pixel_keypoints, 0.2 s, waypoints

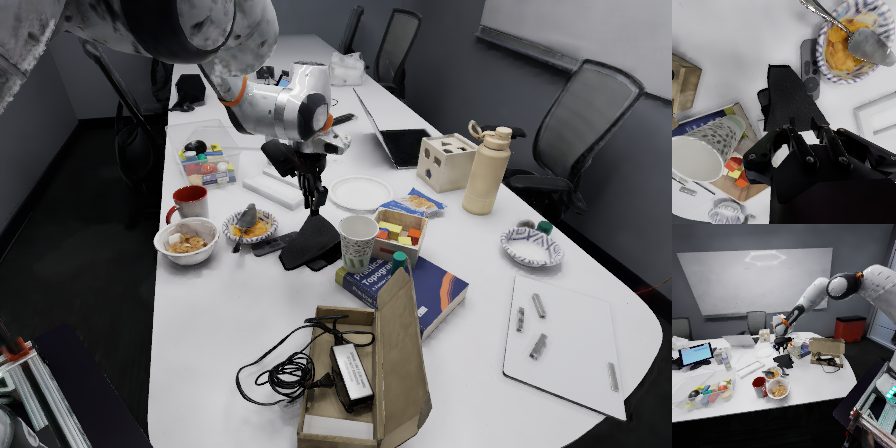R -62 -39 931, -3 81 59, -44 -54 72, 35. Camera 634, 3 -81 -59

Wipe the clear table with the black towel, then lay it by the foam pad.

R475418506481490503471472509
